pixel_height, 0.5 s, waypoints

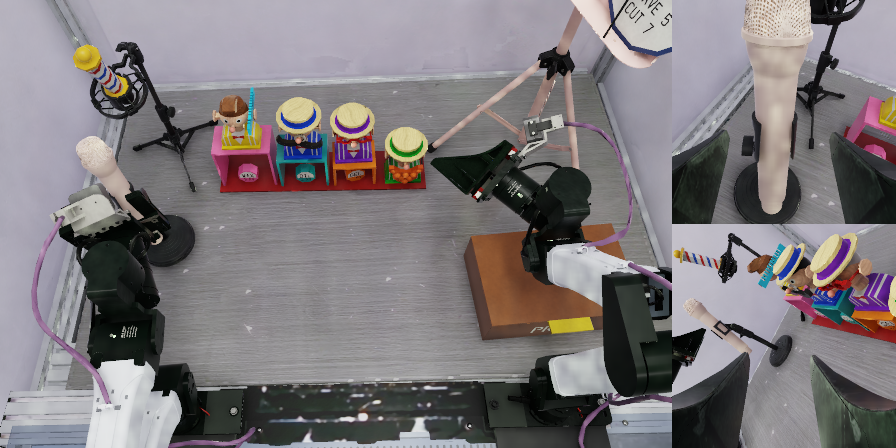R 152 721 513, -71 -10 69, 35 80 48, 43. L -366 698 436, -40 -4 92, 91 -13 39, 70. Camera 957, -3 87 49, 100 4 0

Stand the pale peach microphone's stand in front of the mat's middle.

R445164236500500500499 L123206247497500499502
